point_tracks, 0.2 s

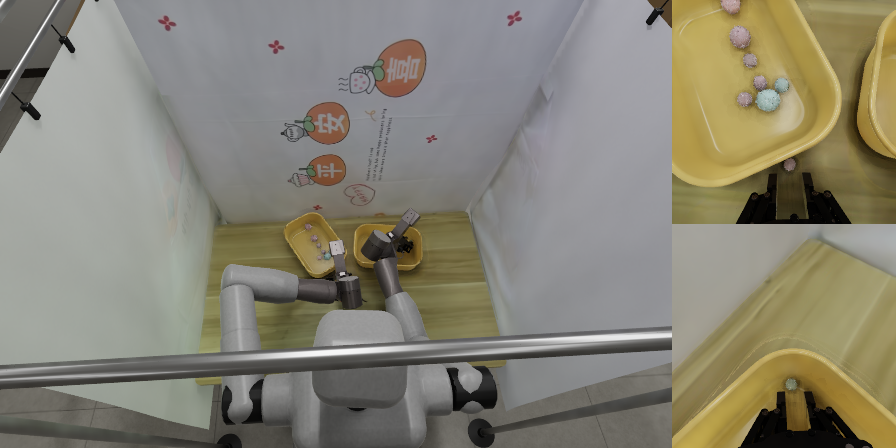R 269 65 1429, 55 -2 84, 65 64 -41, 18. L 7 186 1365, -10 -6 99, 98 -17 9, 24. Camera 1295, -2 -53 -85
0: (394.5, 243.5, 1.329)
1: (404.3, 238.1, 1.437)
2: (411.7, 244.8, 1.422)
10: (341.8, 283.2, 1.246)
11: (344.0, 275.0, 1.367)
12: (331.9, 277.2, 1.363)

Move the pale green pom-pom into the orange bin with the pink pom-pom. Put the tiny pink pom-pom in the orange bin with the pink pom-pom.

0: (396.0, 243.4, 1.342)
1: (405.6, 238.1, 1.450)
2: (412.8, 244.6, 1.435)
10: (341.8, 283.3, 1.246)
11: (344.1, 275.0, 1.367)
12: (332.1, 277.2, 1.364)
